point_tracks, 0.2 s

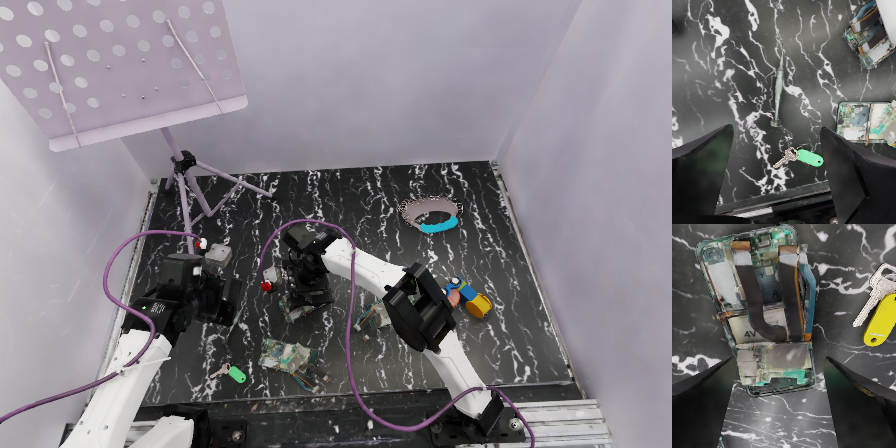R -65 178 1016, -35 58 74, -27 -81 51, 73. L -265 181 868, 13 -1 99, 97 21 -13, 76. Camera 974, -3 -56 -83
0: (326.2, 269.0, 0.928)
1: (315.6, 308.0, 0.992)
2: (307.2, 276.0, 1.040)
10: (190.9, 318.2, 0.749)
11: (238.1, 309.8, 0.862)
12: (198.2, 299.7, 0.874)

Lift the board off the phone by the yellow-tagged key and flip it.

0: (325.8, 270.3, 0.932)
1: (315.7, 309.1, 0.997)
2: (307.1, 277.5, 1.044)
10: (190.9, 318.3, 0.749)
11: (238.1, 309.9, 0.862)
12: (198.1, 299.7, 0.874)
